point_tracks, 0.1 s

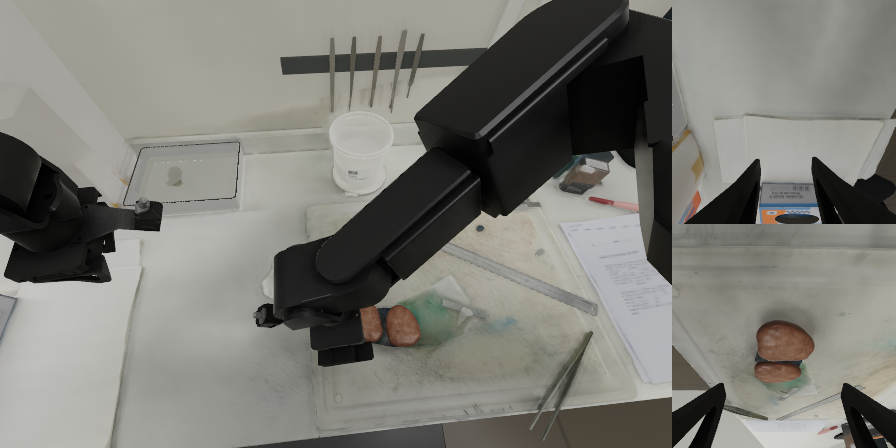R 28 136 442, 36 44 82, -10 -86 50, 87. L -304 50 389, -9 51 85, 23 85 -48, 40. Base. Camera 543, 1 -51 -86
0: (322.4, 296.4, 0.343)
1: (359.8, 355.0, 0.415)
2: (350.1, 281.0, 0.469)
10: (31.6, 212.2, 0.287)
11: (99.4, 284.2, 0.375)
12: (106.3, 242.3, 0.404)
base: (0.000, 0.000, 0.000)

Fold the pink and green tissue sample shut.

0: (322.4, 296.4, 0.343)
1: (359.8, 355.2, 0.415)
2: (350.0, 280.8, 0.469)
10: (31.4, 212.1, 0.287)
11: (99.5, 284.2, 0.375)
12: (106.4, 242.2, 0.404)
base: (0.010, 0.000, 0.000)
